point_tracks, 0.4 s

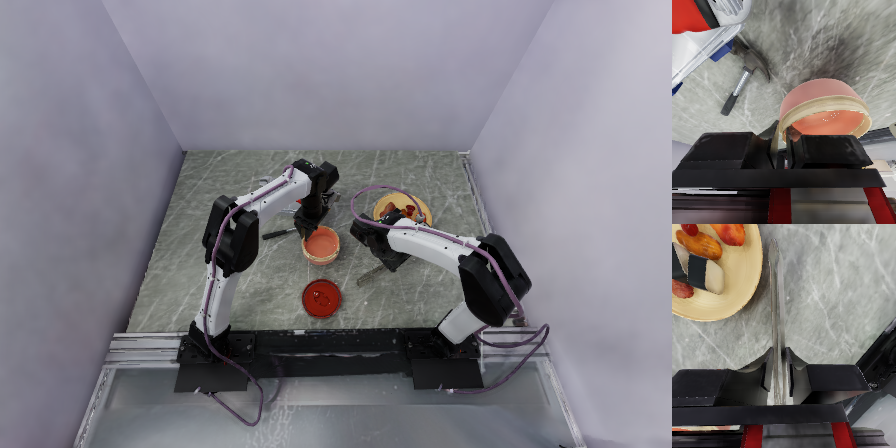R 176 108 865, 48 16 86, 55 72 -43, 19. L -91 36 892, -3 53 85, 85 47 -26, 9. Camera 857, 2 -52 -85
0: (380.7, 257.8, 0.761)
1: (390.5, 255.0, 0.873)
2: (398.8, 265.1, 0.856)
10: (304.0, 213.9, 0.790)
11: (310.3, 237.9, 0.888)
12: (302.6, 233.3, 0.896)

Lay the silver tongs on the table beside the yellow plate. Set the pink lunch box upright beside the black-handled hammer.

0: (379.6, 260.2, 0.776)
1: (390.3, 258.1, 0.886)
2: (397.0, 266.2, 0.872)
10: (304.4, 216.5, 0.802)
11: (309.7, 239.4, 0.901)
12: (303.8, 235.9, 0.907)
